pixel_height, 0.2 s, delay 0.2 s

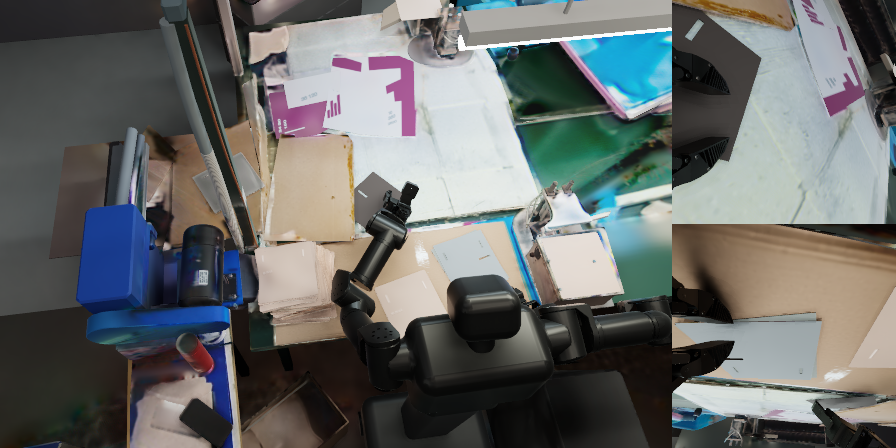R 534 1685 680, -29 61 74, -22 -79 57, 20. L 227 1684 1032, 9 60 79, 92 26 -29, 50. Camera 1715, 0 88 48, 100 0 0

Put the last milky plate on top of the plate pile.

R493286029500500500501 L410205018494505501501
